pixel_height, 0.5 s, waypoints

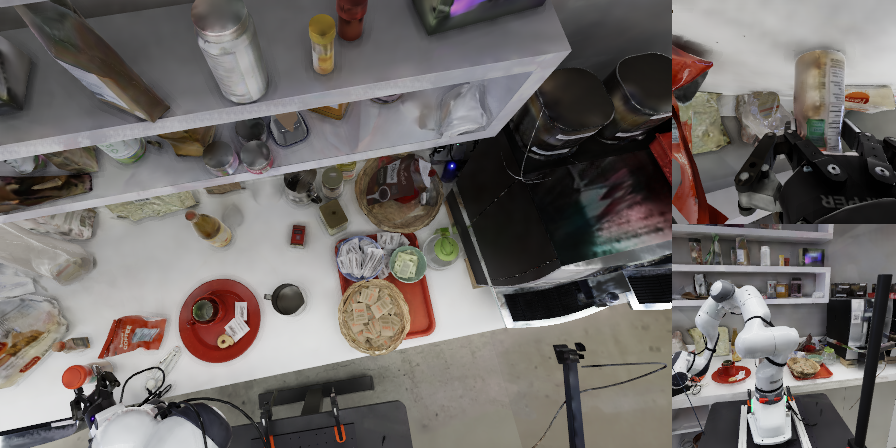R -714 1121 -161, -66 32 67, -72 -1 -70, 60. Camera 1209, 1 97 25, 100 -1 0

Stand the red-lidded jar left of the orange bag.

R090388106500499500528
